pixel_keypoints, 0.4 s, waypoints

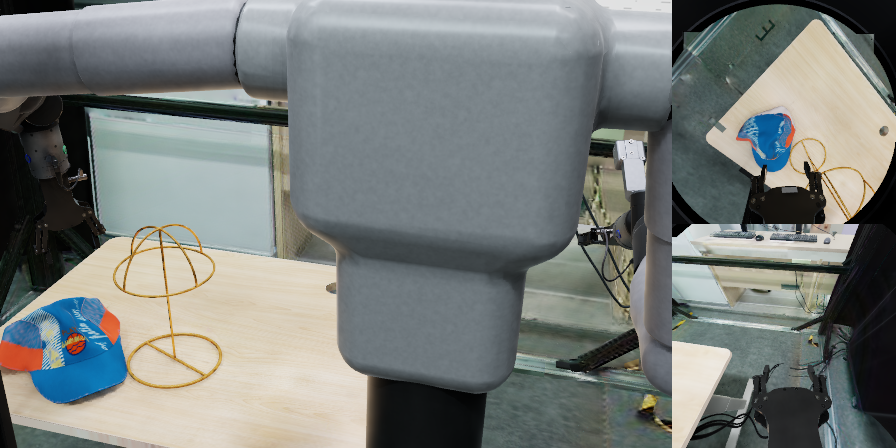R 470 31 1343, 11 17 98, 99 6 -12, 70. L -431 38 1282, 7 87 49, 88 -29 38, 70. Camera 781, 0 -90 -43

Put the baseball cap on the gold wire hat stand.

L210483506247578496193600481
